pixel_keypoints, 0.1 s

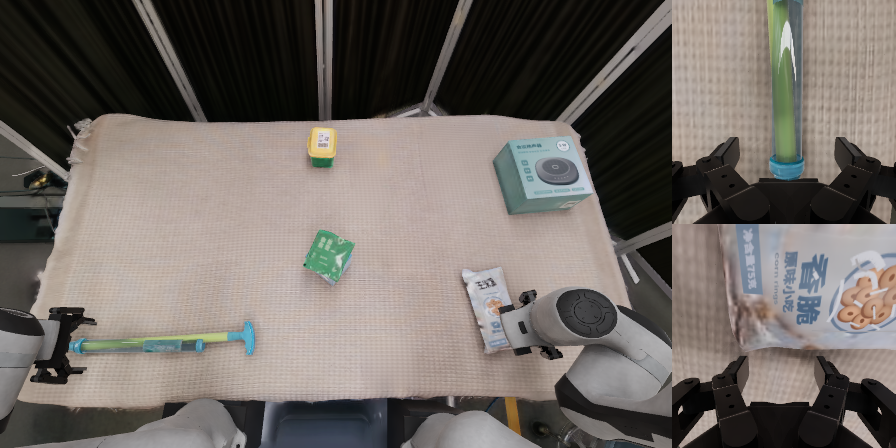R 438 228 806, 26 32 91, -20 -91 37, 60. L -537 262 777, 16 36 92, 1 93 -37, 85. Camera 853, 1 -36 -93

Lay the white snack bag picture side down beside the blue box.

R689647501681687498675627500 L190674462237721467250641468
